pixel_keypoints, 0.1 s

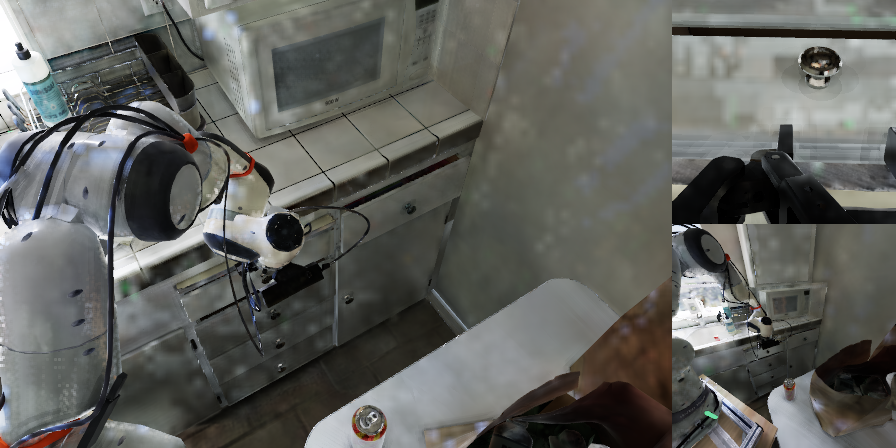R -176 92 1210, -26 23 94, -85 40 -34, 56. Camera 880, 0 -63 -78

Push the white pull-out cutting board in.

R431534518438541515412559518
